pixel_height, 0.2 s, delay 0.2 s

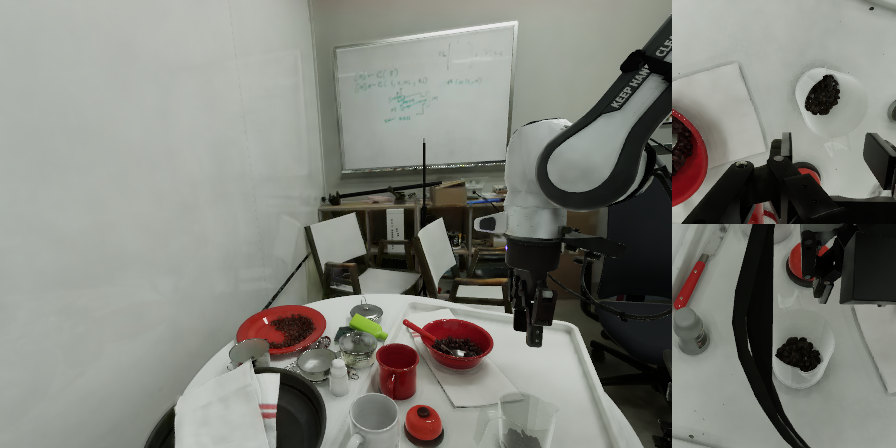R 298 331 491, -7 99 -13, -18 -14 -97, 52. Camera 533, -2 24 97, 100 7 0

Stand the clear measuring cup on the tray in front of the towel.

R517361151505493496490
